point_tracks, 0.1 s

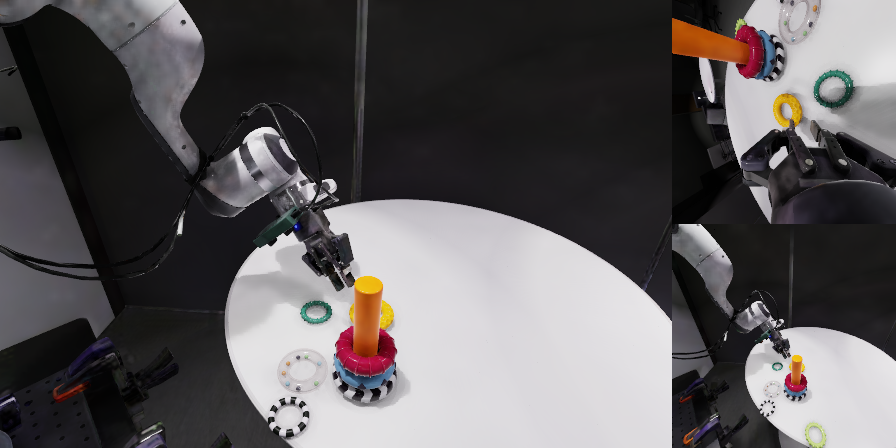R 16 119 724, 51 86 0, -59 35 73, 35. Camera 503, 0 -88 -48
0: (314.2, 231.8, 0.725)
1: (352.4, 279.4, 0.704)
2: (336.1, 285.6, 0.744)

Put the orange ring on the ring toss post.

0: (313.8, 232.0, 0.722)
1: (352.1, 279.8, 0.702)
2: (335.8, 286.0, 0.742)
